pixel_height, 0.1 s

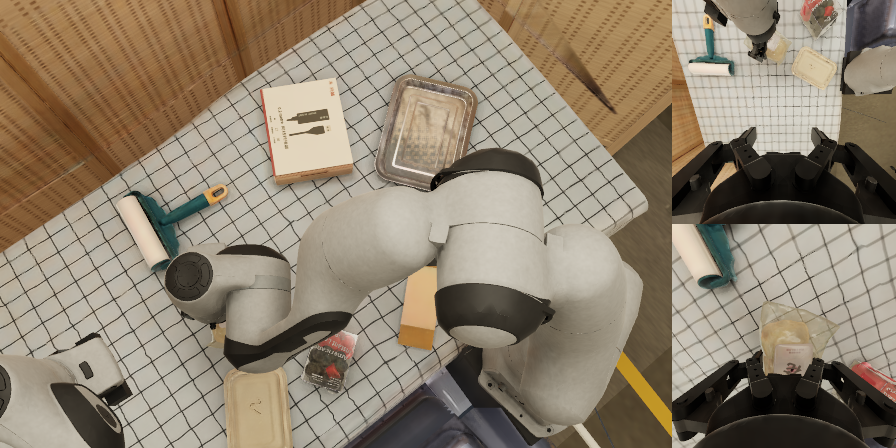R -202 1197 172, 0 100 0, 99 0 13, 60. L -344 962 11, 0 100 0, 55 0 -84, 85. Camera 1275, 0 96 28, 100 0 0

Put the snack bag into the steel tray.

R228310078500500500501 L098399313
